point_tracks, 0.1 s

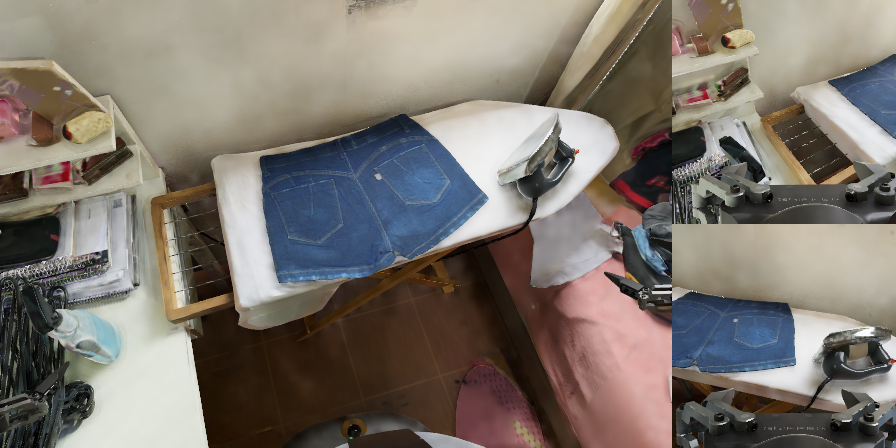R 454 49 700, -44 -36 82, 84 -48 24, 103. L -424 182 635, 19 -47 86, 97 21 -10, 103. Camera 891, 0 -43 -90
0: (715.0, 292.9, 0.601)
1: (599.8, 275.8, 0.685)
2: (653.9, 236.4, 0.715)
10: (-42.3, 425.2, 0.531)
11: (75.5, 363.2, 0.628)
12: (-3.5, 342.2, 0.641)

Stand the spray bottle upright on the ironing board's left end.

0: (712.9, 290.6, 0.605)
1: (608.1, 266.3, 0.694)
2: (645.1, 241.2, 0.715)
10: (-42.6, 425.0, 0.531)
11: (75.3, 363.1, 0.629)
12: (-3.8, 342.1, 0.641)
